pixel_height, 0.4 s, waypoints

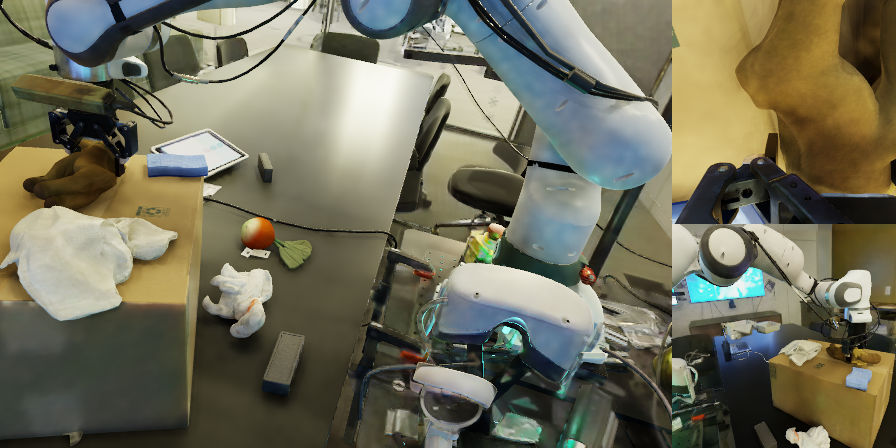R -372 406 767, 0 100 0, -100 0 9, 71. Camera 690, 8 51 86, 99 -16 0

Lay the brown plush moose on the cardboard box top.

R100169285500500499514
